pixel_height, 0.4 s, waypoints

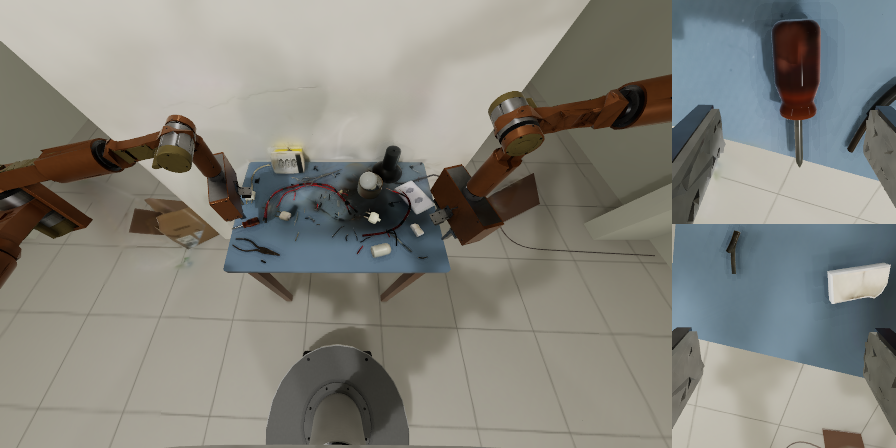R 277 506 260, 0 100 1, -26 -1 97, 49. L -288 546 342, 0 100 1, 32 1 -95, 41. Base. Head 0 62. Camera 640, 0 88 47, 100 0 0

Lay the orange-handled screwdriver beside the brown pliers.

R441227134500500500500 L251222018499496500501 B500500500
